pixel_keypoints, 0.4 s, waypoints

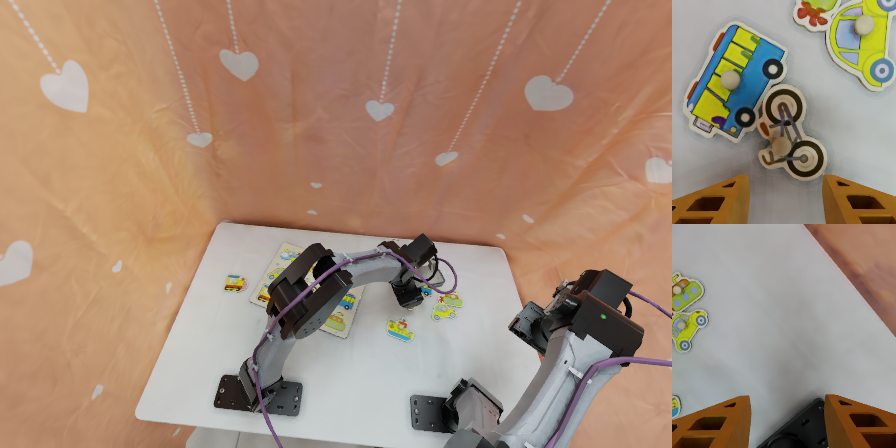R 400 229 603, 23 40 89, 70 56 -43, 34. L 208 197 830, 36 52 77, 24 75 -62, 33. Camera 811, 3 -63 -78

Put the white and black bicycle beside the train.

R719660500680650502709683498 L569581506581617506572588510
